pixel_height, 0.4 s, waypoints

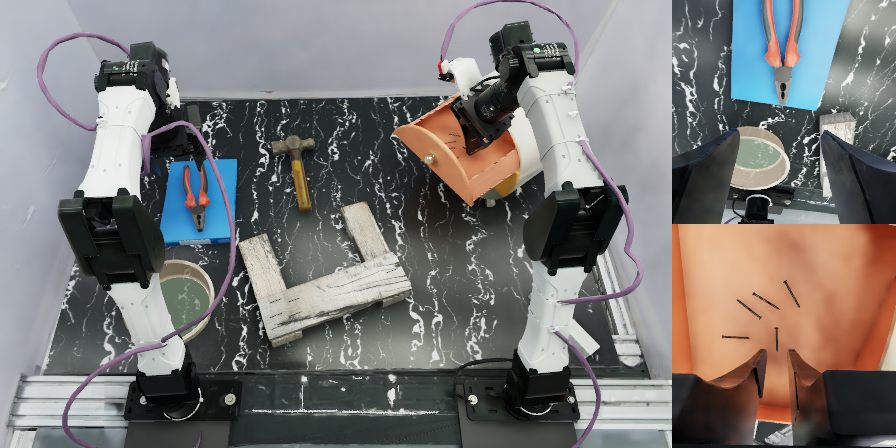R 265 738 611, -30 91 27, 70 1 72, 21. L -301 758 572, -7 96 27, 97 1 23, 72. Camera 944, 0 86 50, 100 0 0

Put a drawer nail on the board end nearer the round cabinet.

R468148188500500500501 L178165187
